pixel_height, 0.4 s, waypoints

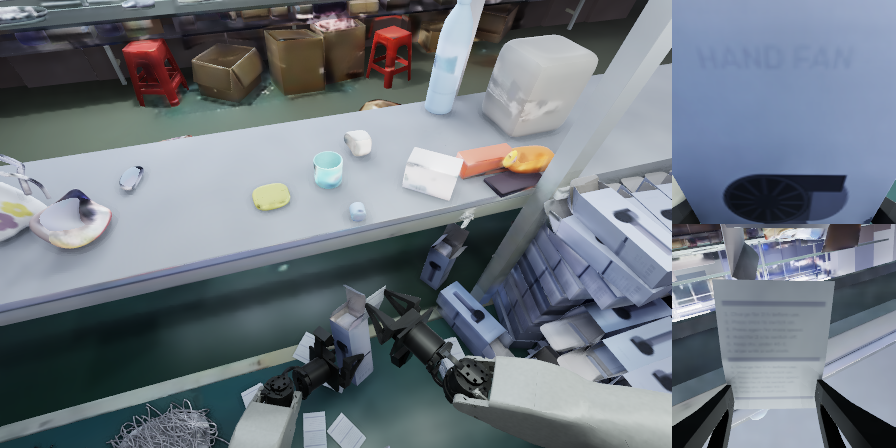R 87 615 326, -65 5 76, -75 -17 -63, 52. L 34 840 306, 74 34 58, 67 -37 -64, 67. Base. Head 0 49. Camera 990, 0 75 66, 100 0 0

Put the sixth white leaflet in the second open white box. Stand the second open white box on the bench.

R361293365498503509497 L350351150500501500497 B500500500
